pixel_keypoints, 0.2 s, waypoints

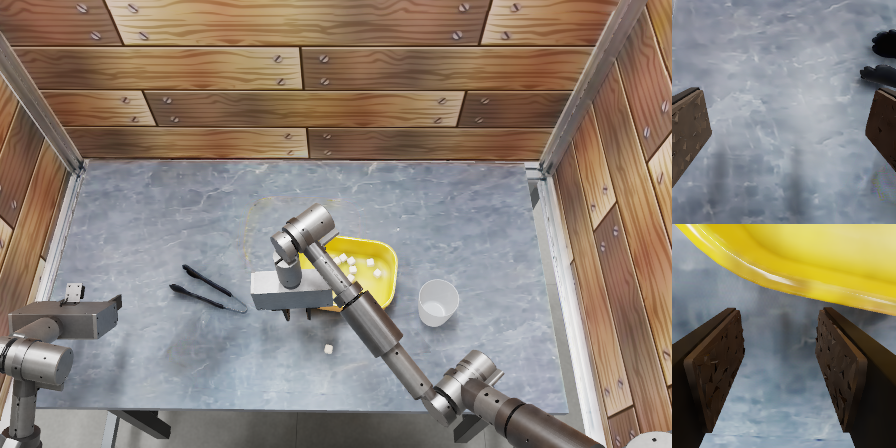R -78 184 1191, 2 50 87, 100 -5 1, 36. L -466 152 1114, 3 -12 99, 100 0 -3, 78. Camera 1188, -1 -49 -87

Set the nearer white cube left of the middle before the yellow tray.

R458601508451635507475633507 L230644501285618501236617501
